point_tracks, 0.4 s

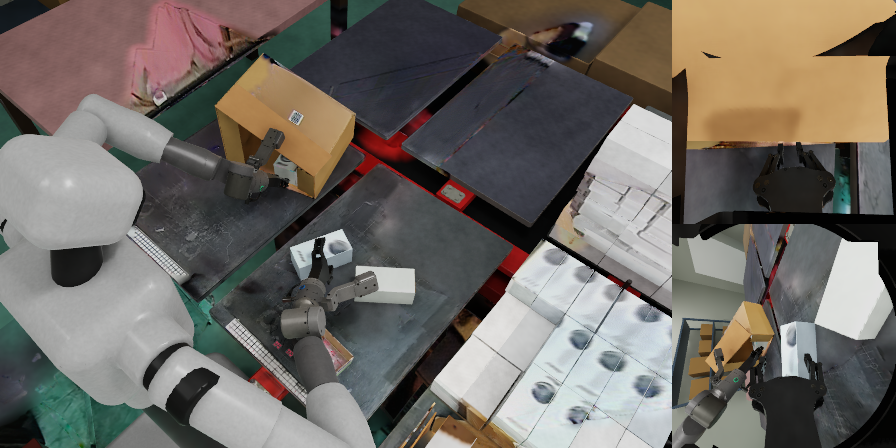R -25 74 1267, 16 -47 87, 22 87 43, 72. L -154 -123 1474, 30 -9 95, 91 33 -25, 24. Camera 1176, 0 -58 -82
0: (316.2, 283.6, 1.163)
1: (321.2, 238.4, 1.247)
2: (330.0, 271.1, 1.287)
10: (262.0, 180.1, 1.360)
11: (287.6, 181.9, 1.468)
12: (273.6, 177.0, 1.479)

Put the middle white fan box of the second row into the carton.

0: (316.5, 280.1, 1.149)
1: (321.7, 234.5, 1.233)
2: (330.7, 267.8, 1.273)
10: (259.1, 182.3, 1.350)
11: (284.8, 183.7, 1.459)
12: (271.1, 178.9, 1.470)
